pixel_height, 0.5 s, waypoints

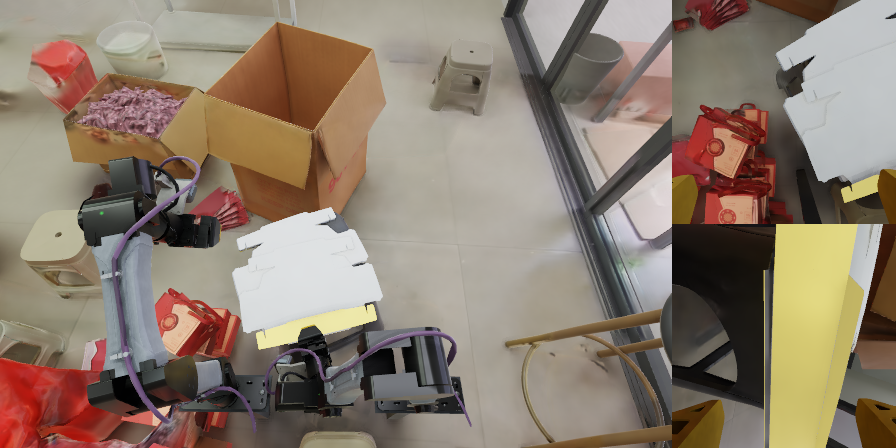R -69 916 236, -20 52 83, -20 -85 48, 65. L -314 627 385, 4 89 45, 100 0 -7, 92. Camera 1435, -1 84 54, 100 1 0

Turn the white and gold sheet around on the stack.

R309339522503502508501 L189231808500501500501
